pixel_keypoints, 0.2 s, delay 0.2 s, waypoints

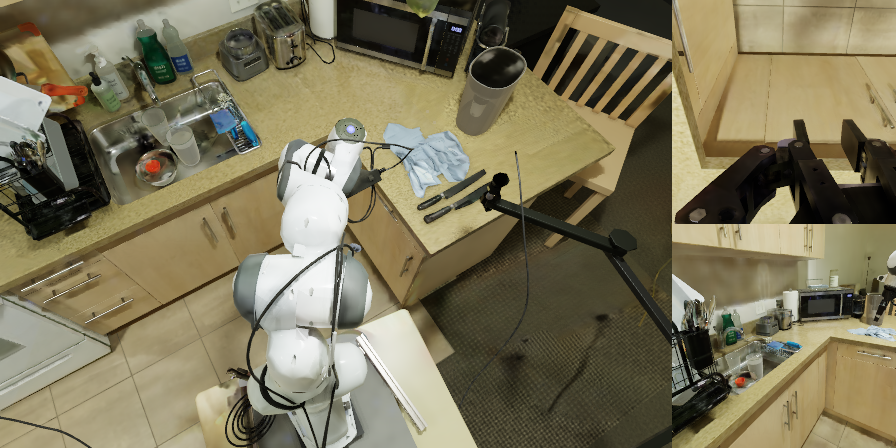R -15 -132 1285, -14 22 97, -85 47 -23, 30. Camera 1306, 0 -46 -89

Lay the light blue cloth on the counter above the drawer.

R500416495500435494488443496
